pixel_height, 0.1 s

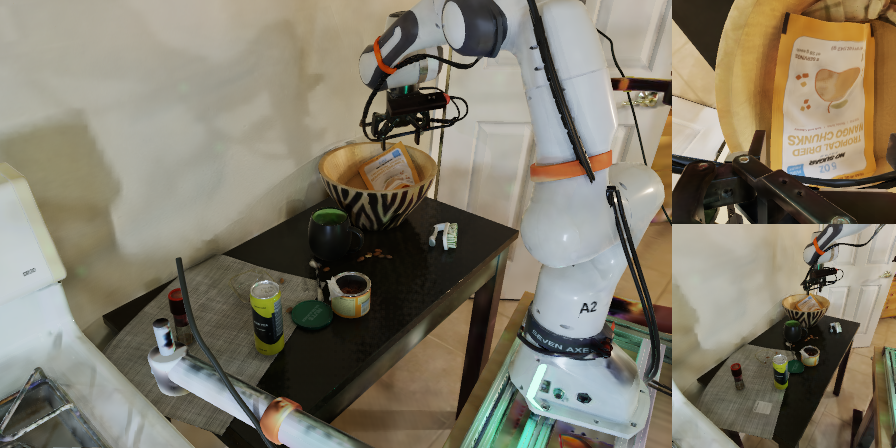R 163 582 1357, 4 99 14, -97 7 -22, 88. Camera 778, -1 52 86, 100 1 0

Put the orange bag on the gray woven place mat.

R401145194501503501500
